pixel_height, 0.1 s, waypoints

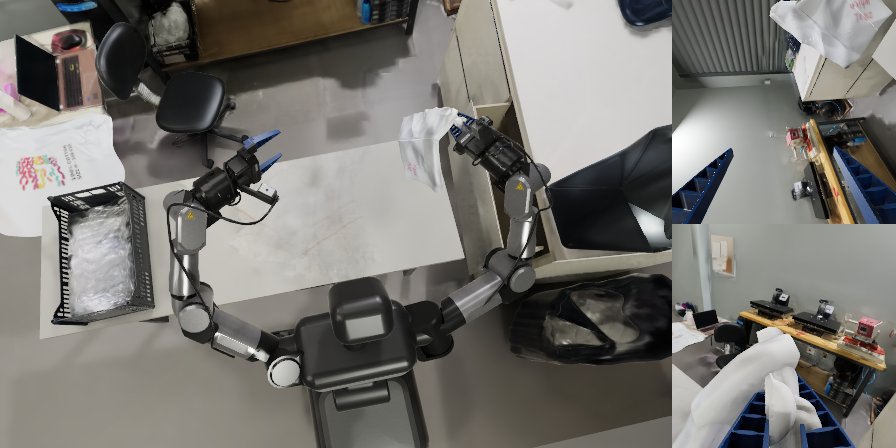R 274 1030 594, -63 12 77, 73 -22 64, 18. L -193 940 471, 73 17 66, -13 98 -12, 101. Camera 1570, -4 96 27, 100 4 0

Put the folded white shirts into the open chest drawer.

R478118530498515510482 L276145630500499500501
